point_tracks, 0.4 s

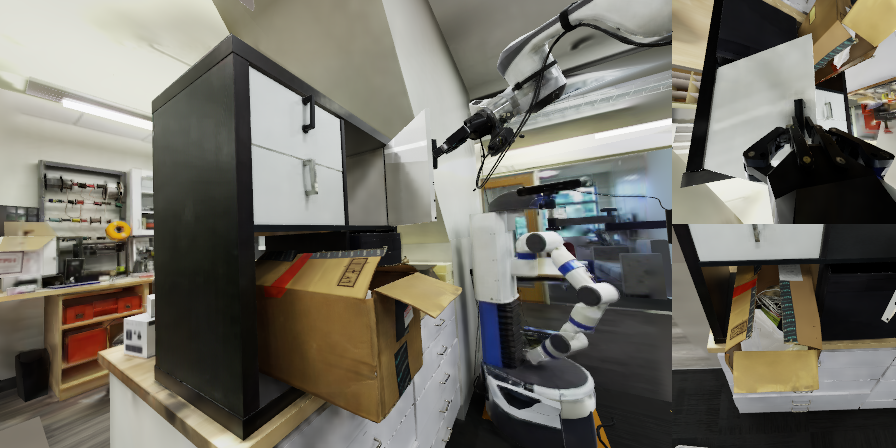R 307 -215 788, -82 55 16, -22 -4 -97, 20. Camera 356, -5 -100 6
0: (472.6, 129.5, 0.768)
1: (435.8, 155.4, 0.807)
2: (437.9, 151.4, 0.768)

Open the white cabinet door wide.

0: (478.1, 125.2, 0.756)
1: (440.2, 154.5, 0.822)
2: (442.2, 146.4, 0.746)
